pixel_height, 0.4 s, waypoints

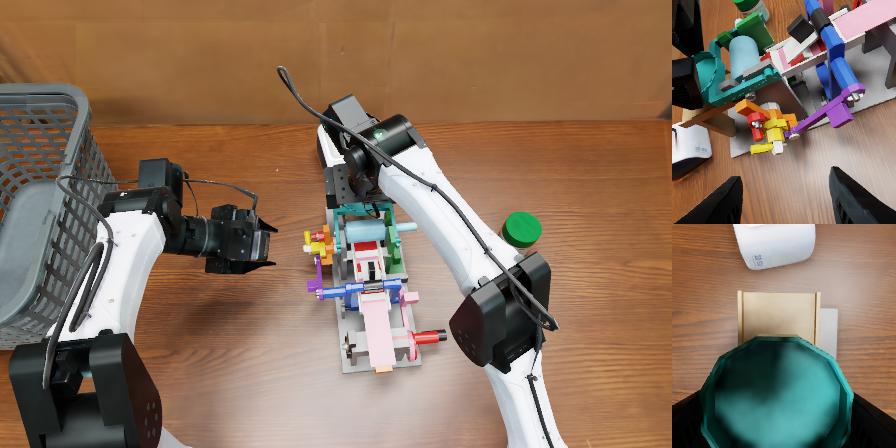R 36 701 445, -3 94 33, 100 0 10, 79. L -116 672 327, 78 60 17, -8 36 -93, 48. Camera 866, -1 88 48, 100 1 0

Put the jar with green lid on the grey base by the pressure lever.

R361193168500500500517 L269246194500500500499
